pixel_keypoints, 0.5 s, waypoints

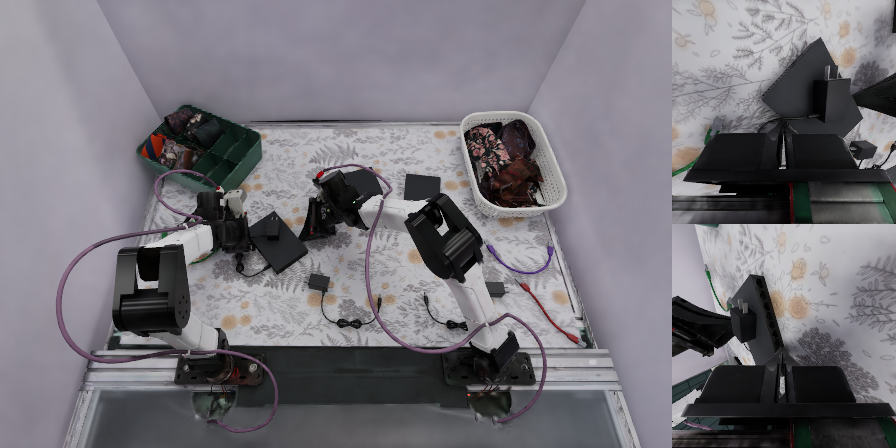R -91 32 1071, -71 20 67, 70 17 69, 0. L -226 58 1062, 30 0 95, 95 -9 -30, 0. Camera 950, -2 -52 -85

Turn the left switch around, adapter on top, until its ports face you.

R491534475458539480463541480 L390516519420519515413519516
